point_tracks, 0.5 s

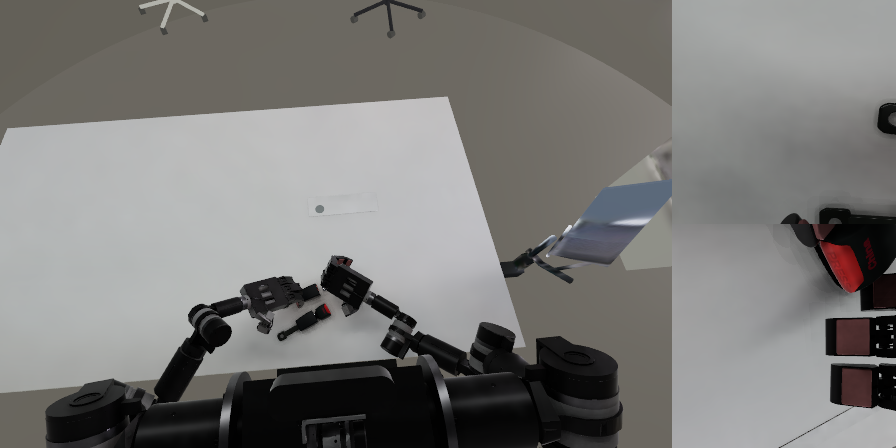R 24 220 1453, -64 36 68, -20 -93 30, 37, tips -27 91 161, -18 146 173, -39 147 131, -36 166 105. L -236 338 1346, 54 79 31, -5 39 -92, 117, tips -34 -92 163, 51 -217 211, 53 -238 181, 47 -262 153. Camera 1438, -2 -42 -91
0: (363.3, 272.4, 1.371)
1: (343.5, 287.9, 1.445)
2: (340.6, 273.5, 1.462)
3: (-0.027, 0.091, 0.161)
4: (-0.018, 0.146, 0.173)
5: (-0.039, 0.147, 0.131)
6: (-0.036, 0.166, 0.105)
10: (250.1, 293.8, 1.309)
11: (266.2, 330.6, 1.283)
12: (274.3, 306.7, 1.409)
13: (-0.034, -0.092, 0.163)
14: (0.051, -0.217, 0.211)
15: (0.053, -0.238, 0.181)
16: (0.047, -0.262, 0.153)

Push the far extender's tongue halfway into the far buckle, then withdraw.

0: (389.7, 293.8, 1.330)
1: (366.1, 302.7, 1.413)
2: (367.2, 287.9, 1.430)
4: (-0.018, 0.147, 0.173)
6: (-0.037, 0.166, 0.105)
10: (246.6, 293.6, 1.290)
11: (262.9, 330.9, 1.264)
12: (271.3, 306.8, 1.390)
14: (0.050, -0.217, 0.211)
15: (0.052, -0.241, 0.183)
